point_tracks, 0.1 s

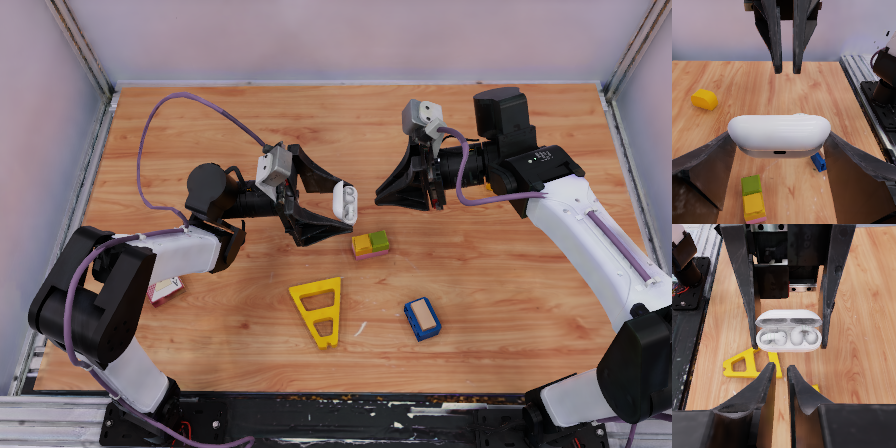R 67 -44 795, -96 13 24, 2 -85 53, 12. L 13 -28 836, 99 -6 -15, -3 86 -52, 69. Camera 943, -3 -50 -86
0: (466.8, 181.4, 0.766)
1: (382.8, 202.8, 0.786)
2: (382.2, 184.8, 0.803)
10: (268.2, 210.7, 0.854)
11: (343.6, 230.7, 0.813)
12: (344.9, 182.0, 0.859)

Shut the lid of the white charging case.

0: (444.4, 163.9, 0.739)
1: (362.1, 192.2, 0.776)
2: (362.4, 174.6, 0.792)
10: (268.2, 210.8, 0.854)
11: (344.0, 218.9, 0.823)
12: (344.6, 192.8, 0.848)
